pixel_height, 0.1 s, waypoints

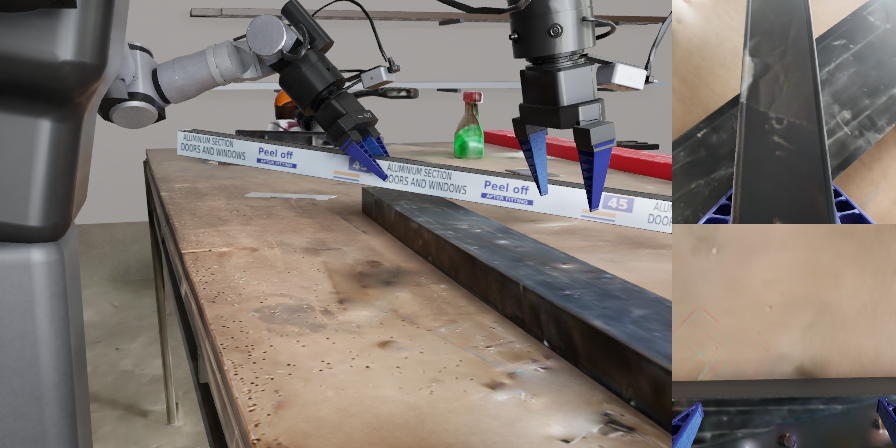R 268 142 833, 23 97 5, 25 0 -97, 103. L 83 160 1146, 66 68 -31, -42 0 -91, 46. Camera 249, 0 21 98, 100 0 0

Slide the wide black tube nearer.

R568201098498501501500 L393169093499499499455
